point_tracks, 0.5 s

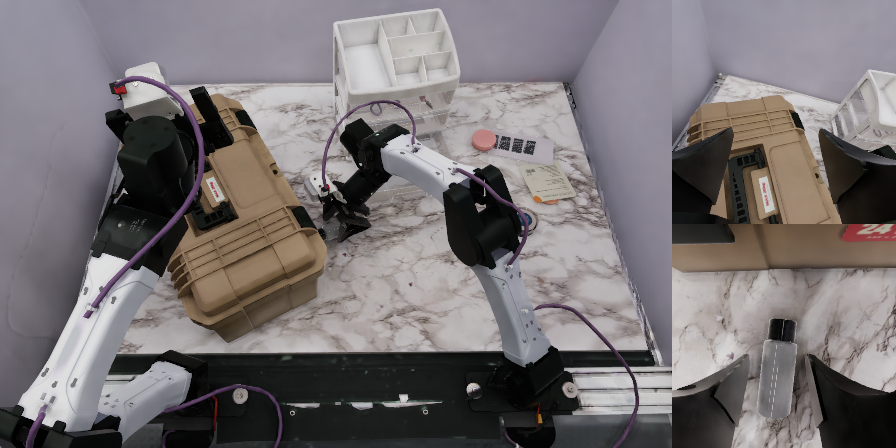R -5 5 1046, -66 65 37, -49 -75 44, 56. L -231 -164 741, -17 -82 55, 96 -25 -7, 87. Camera 952, 0 -49 -87
0: (371.9, 188.3, 1.002)
1: (342.3, 240.0, 1.030)
2: (324.9, 213.4, 1.063)
10: (183.7, 176.0, 0.675)
11: (217.0, 106.1, 0.737)
12: (150.5, 125.1, 0.745)

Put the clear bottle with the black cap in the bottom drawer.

0: (372.1, 192.4, 1.014)
1: (336.6, 233.9, 1.053)
2: (332.0, 227.0, 1.062)
10: (183.6, 176.0, 0.675)
11: (216.9, 106.1, 0.737)
12: (150.4, 125.0, 0.745)
